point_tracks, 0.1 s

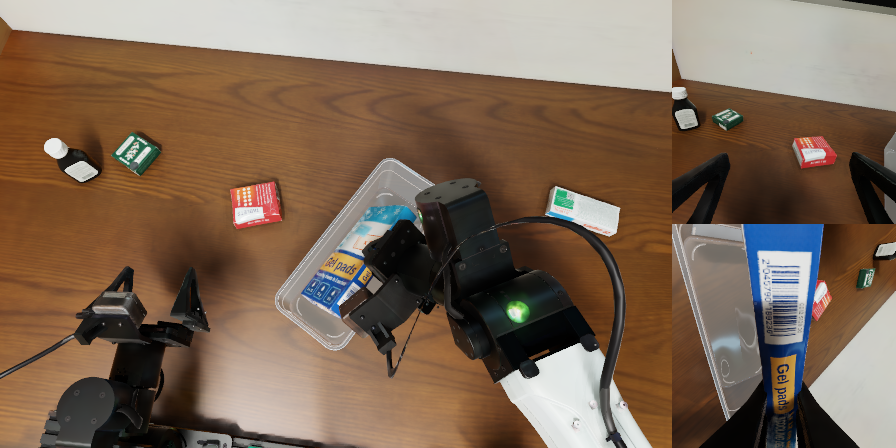R 50 42 566, -45 -9 89, -64 -66 -39, 15. L -244 72 595, 6 -90 43, 99 1 -12, 89. Camera 761, -1 -31 -95
0: (433.6, 274.3, 0.459)
1: (382.2, 264.5, 0.573)
2: (366.1, 247.7, 0.559)
10: (137.5, 367.1, 0.544)
11: (197.3, 277.2, 0.588)
12: (122.8, 275.5, 0.601)

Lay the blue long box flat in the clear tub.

0: (428.9, 273.2, 0.461)
1: (376.0, 263.9, 0.573)
2: (362.4, 250.3, 0.561)
10: (137.4, 367.1, 0.543)
11: (197.2, 277.2, 0.588)
12: (122.8, 275.5, 0.601)
